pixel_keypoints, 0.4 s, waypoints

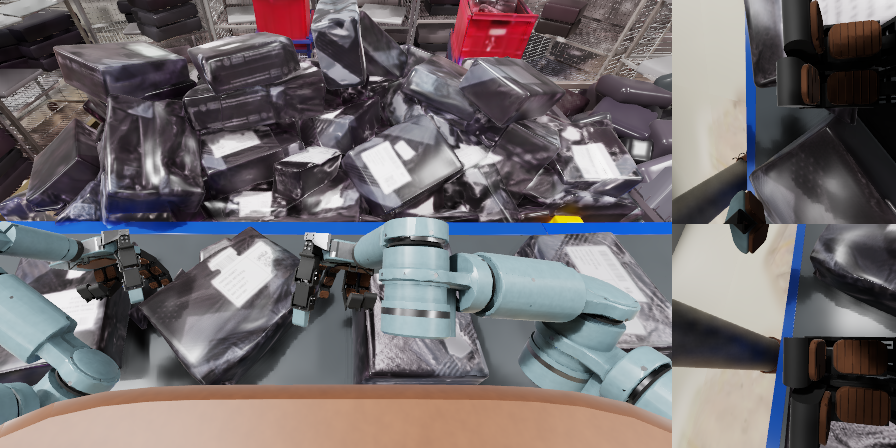R -31 148 533, -30 93 -19, -19 -26 -95, 144, tips -79 -43 124, -126 -205 90, -99 -215 89, -14 -82 62, 5 -92 53. L -401 147 646, 39 90 -18, -29 30 91, 147, tips -81 47 121, -118 211 86, -92 223 82, -12 83 62, 8 92 53. Base. Head 0 49. Camera 723, 0 -66 -75

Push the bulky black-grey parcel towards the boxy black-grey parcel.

R501541534493640533467643536t500500500i500499499m500500500r500500499l500500500 L285531500312617494292603507t500500500i500500500m500500500r500500500l500500500 B500500500
